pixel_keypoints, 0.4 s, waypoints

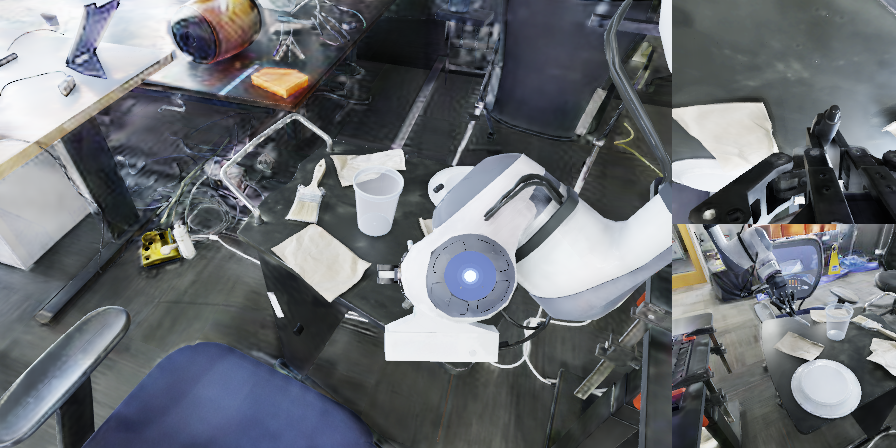R 129 82 686, 6 12 99, -100 -1 7, 12. Camera 599, 0 -72 -70

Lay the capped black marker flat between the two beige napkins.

R576599535572590531559590529
